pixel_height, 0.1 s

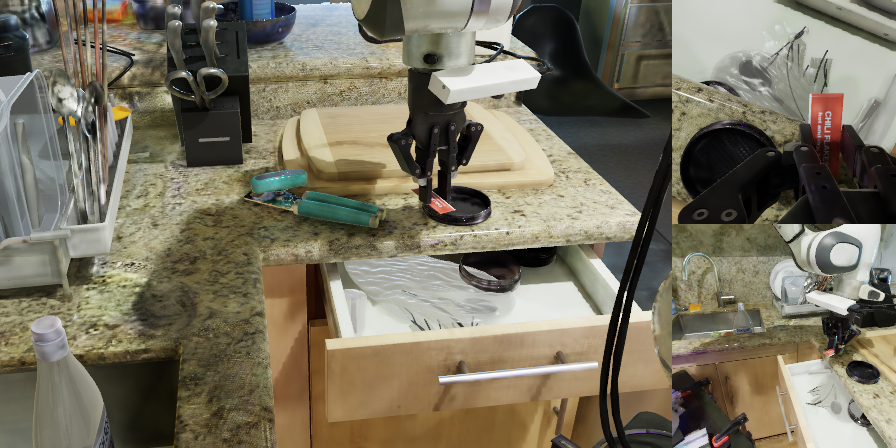R 131 427 858, 3 99 -10, -89 -2 -46, 23. Camera 502, 0 49 87, 100 0 0

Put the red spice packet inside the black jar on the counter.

R455173071498479495477
